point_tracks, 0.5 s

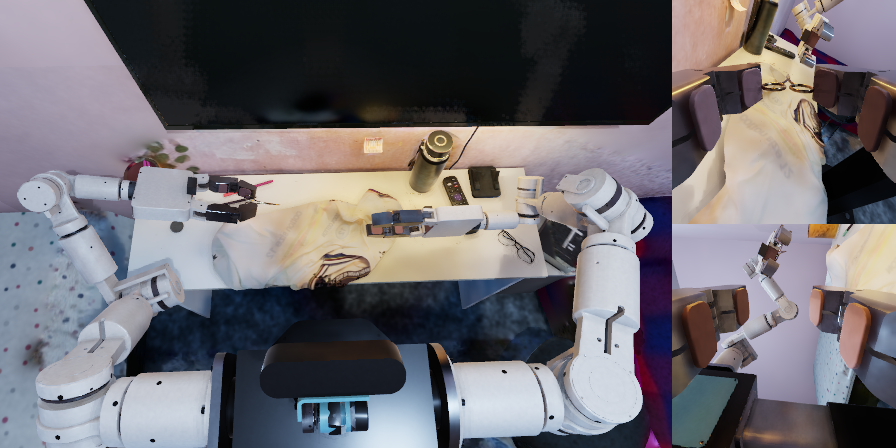R 98 5 1073, -99 5 -12, -10 35 93, 72. L -215 -61 1053, 95 6 32, 18 72 -67, 45. Camera 1181, 0 -36 -93
0: (416.0, 223.8, 1.087)
1: (376.0, 219.5, 1.030)
2: (369.6, 231.5, 1.116)
10: (206.4, 197.1, 1.015)
11: (254.8, 209.3, 1.031)
12: (253.7, 192.5, 1.075)

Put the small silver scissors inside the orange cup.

0: (416.0, 223.8, 1.087)
1: (376.0, 219.5, 1.030)
2: (369.7, 231.6, 1.116)
10: (172.6, 180.7, 0.967)
11: (224.7, 191.1, 1.015)
12: (216.8, 183.0, 1.063)
